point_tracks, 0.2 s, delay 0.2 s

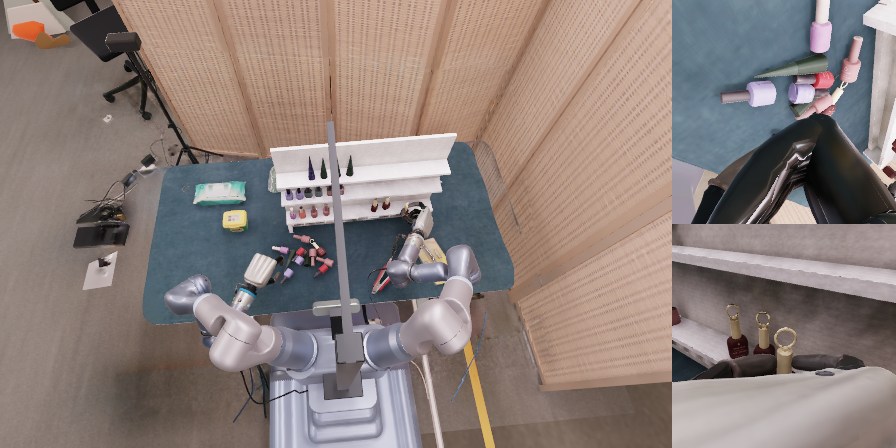R 257 -60 1313, -59 -64 48, 80 -56 24, 12, tips -9 96 109, -30 111 138, -36 77 107, -45 70 82, -59 66 70. L -195 159 1250, 57 10 82, 27 -96 -6, 22, tips -1 92 113, 17 114 144, 21 79 91, 37 76 80, 50 77 62. Camera 1289, 0 -46 -89
0: (429.1, 229.0, 1.255)
1: (402.4, 210.2, 1.309)
2: (408.9, 205.5, 1.316)
3: (-0.009, 0.096, 0.109)
4: (-0.030, 0.111, 0.138)
5: (-0.036, 0.077, 0.107)
6: (-0.045, 0.070, 0.082)
7: (-0.059, 0.066, 0.070)
10: (254.8, 269.1, 1.152)
11: (282.0, 263.4, 1.248)
12: (279.0, 274.7, 1.251)
13: (-0.001, 0.092, 0.113)
14: (0.017, 0.114, 0.144)
15: (0.021, 0.079, 0.091)
16: (0.037, 0.076, 0.080)
17: (0.050, 0.077, 0.062)

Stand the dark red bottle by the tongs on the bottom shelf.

0: (423.0, 221.3, 1.278)
1: (398.7, 201.7, 1.332)
2: (402.8, 199.0, 1.338)
3: (-0.010, 0.096, 0.109)
7: (-0.059, 0.066, 0.069)
10: (254.8, 269.0, 1.152)
11: (282.3, 262.6, 1.248)
12: (278.7, 275.5, 1.251)
13: (-0.001, 0.092, 0.112)
14: (0.017, 0.114, 0.143)
